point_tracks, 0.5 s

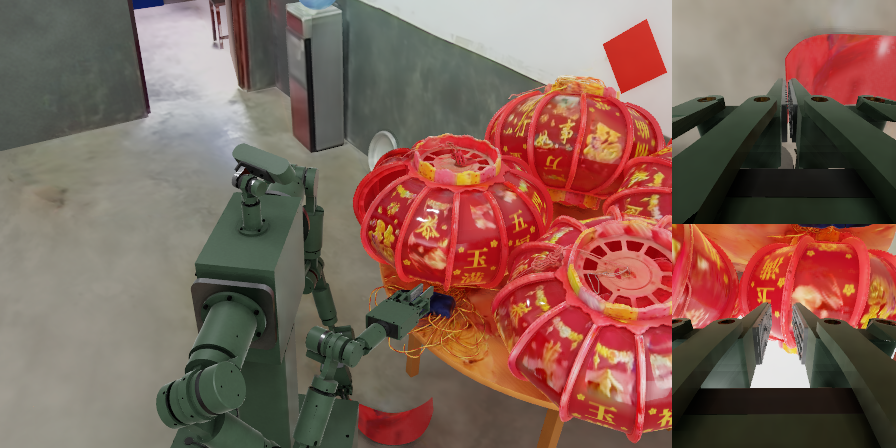R 226 172 1597, 56 -31 77, -83 -18 53, 20. L 42 671 2346, 25 79 56, 97 -16 -21, 1. Base. Head 62 60. Camera 1298, 0 -83 -56
0: (402.1, 310.6, 1.505)
1: (431.6, 292.9, 1.587)
2: (417.4, 289.1, 1.608)
10: (339.3, 381.7, 2.279)
11: (349.9, 402.0, 2.344)
12: (344.4, 402.6, 2.349)
base: (0.000, 0.000, 0.000)
head: (1.081, 1.046)

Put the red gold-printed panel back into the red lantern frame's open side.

0: (402.1, 309.6, 1.503)
1: (431.6, 291.9, 1.585)
2: (417.4, 288.1, 1.606)
10: (338.3, 375.3, 2.265)
11: (348.9, 396.0, 2.330)
12: (343.7, 396.6, 2.335)
head: (1.079, 1.046)
